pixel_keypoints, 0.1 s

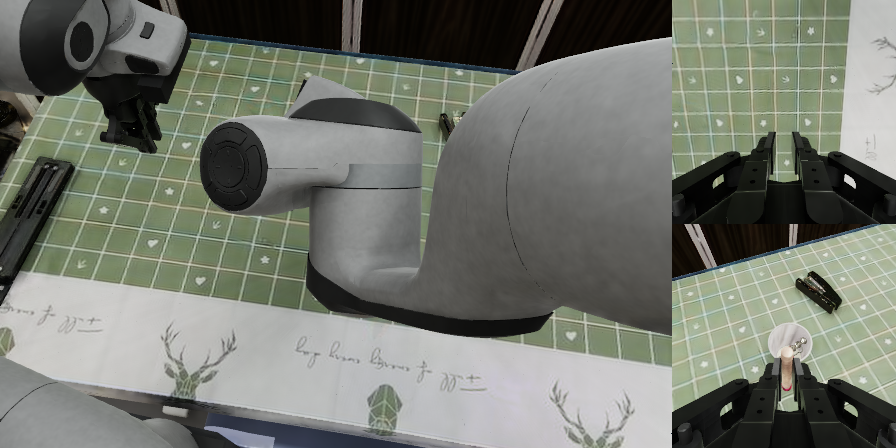R 25 -82 738, 33 -12 94, 86 45 -24, 9. L -246 -115 723, 0 47 88, -16 87 -46, 16. Camera 812, 0 -46 -89

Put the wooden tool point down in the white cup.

R498414488524405486537415489
